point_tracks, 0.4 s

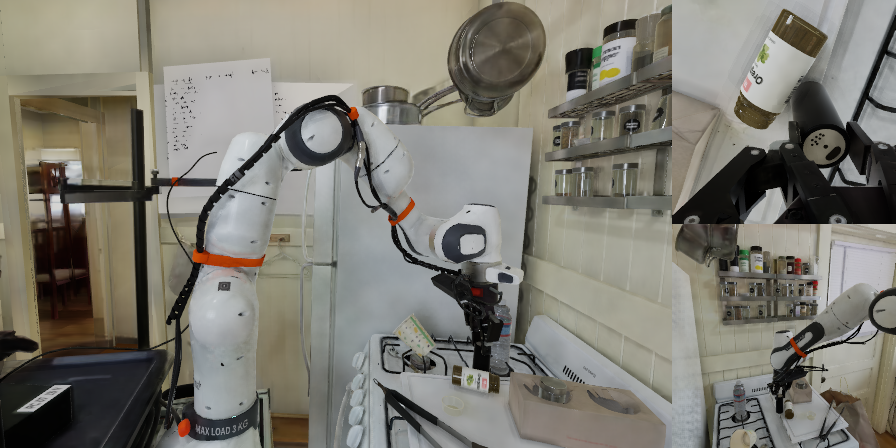R 356 298 809, 6 99 11, -12 -10 99, 38. Camera 522, 3 -99 -10
0: (481.0, 298.3, 0.796)
1: (488.0, 351.5, 0.781)
2: (475.1, 340.5, 0.838)

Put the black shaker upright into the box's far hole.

0: (481.8, 297.6, 0.797)
1: (484.4, 347.0, 0.800)
2: (479.8, 343.1, 0.820)
